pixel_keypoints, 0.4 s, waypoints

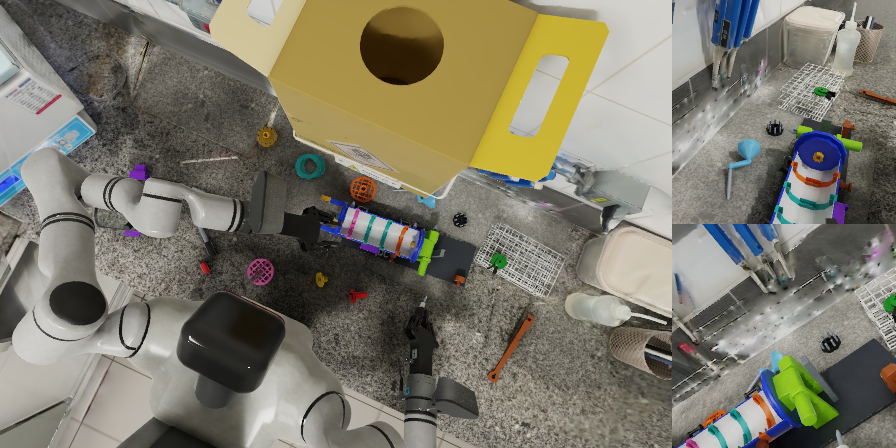R 187 195 821, 16 -76 63, 72 52 45, 9. L -7 20 767, 81 17 57, -7 98 -19, 33. Camera 933, 0 -11 -99

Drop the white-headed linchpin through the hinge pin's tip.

R609694446588617479591625477 L456488534509503535499468550
